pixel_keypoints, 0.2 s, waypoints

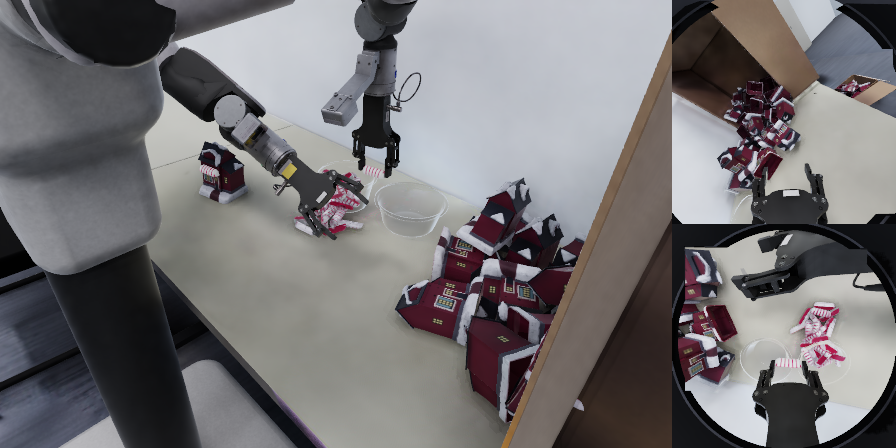R 74 -111 856, 2 85 52, -79 -31 52, 50. L 15 -14 728, 73 64 -25, -66 75 2, 70. Camera 522, 2 -83 -56

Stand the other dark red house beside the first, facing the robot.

R542318499552418501528406497 L469436479504536473542469486
